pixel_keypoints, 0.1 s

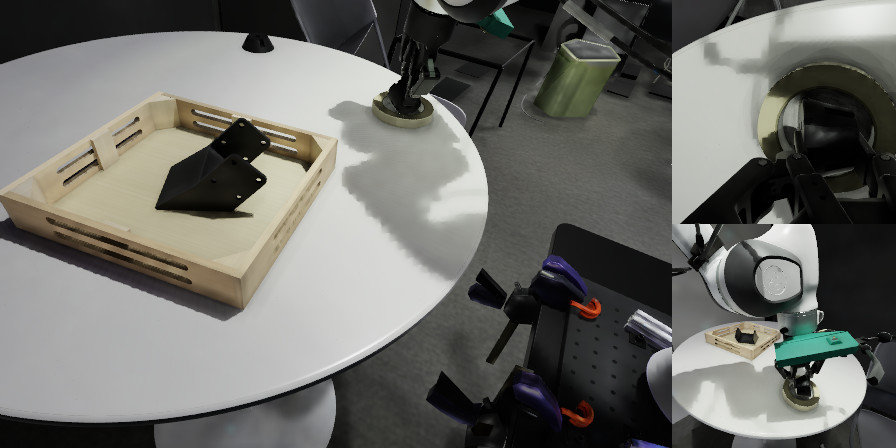R 129 -237 739, -12 54 83, 15 84 -52, 36. Camera 366, 9 -73 -68

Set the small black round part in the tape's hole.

R591213500568299488571310514
